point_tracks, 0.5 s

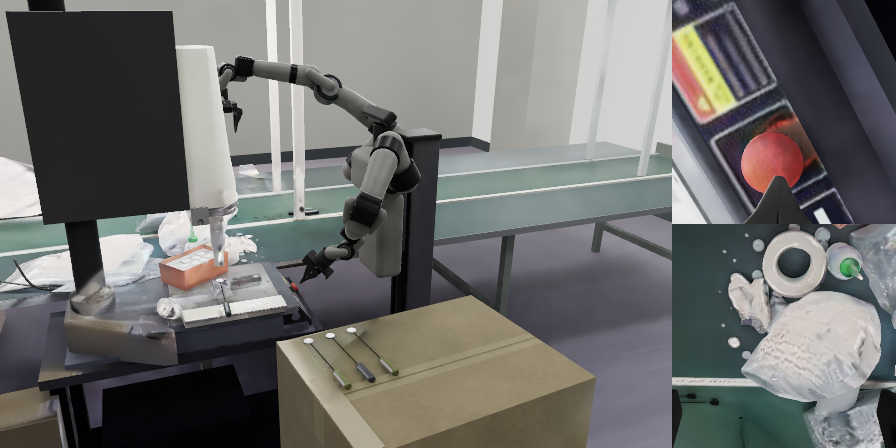R -382 -315 1975, 0 94 35, -93 12 -34, 89. L -109 186 1938, -66 67 35, 70 71 -4, 0. Base. Camera 867, 0 -94 -34
0: (219.2, 93.4, 1.933)
1: (237.7, 128.8, 1.993)
2: (205.0, 130.9, 1.956)
10: (326.8, 256.9, 1.897)
11: (304.9, 282.8, 1.938)
12: (300.6, 278.4, 1.939)
base: (0.000, 0.000, 0.000)

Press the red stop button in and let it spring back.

0: (219.2, 93.3, 1.933)
1: (237.7, 128.7, 1.993)
2: (205.0, 130.9, 1.956)
10: (324.3, 258.4, 1.899)
11: (302.6, 284.0, 1.941)
12: (298.3, 279.6, 1.942)
